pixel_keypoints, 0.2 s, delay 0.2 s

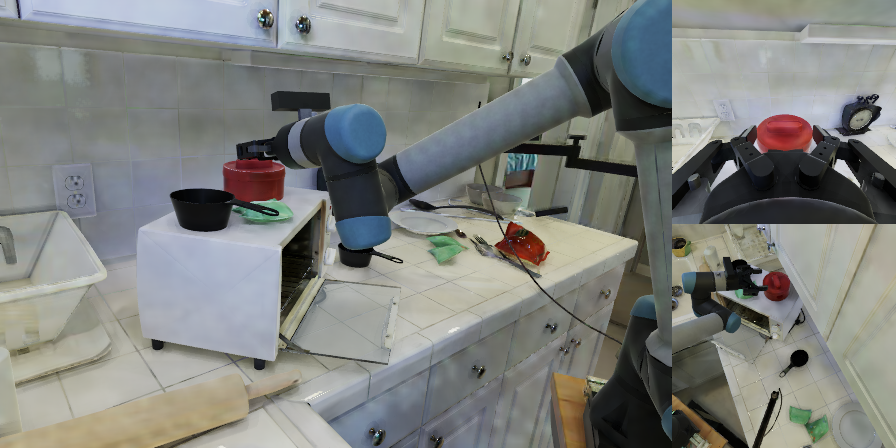R -126 -130 824, -55 -4 84, 83 -12 54, 85. Camera 440, 7 -95 -31

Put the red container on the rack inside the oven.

R446393561394404560443401551
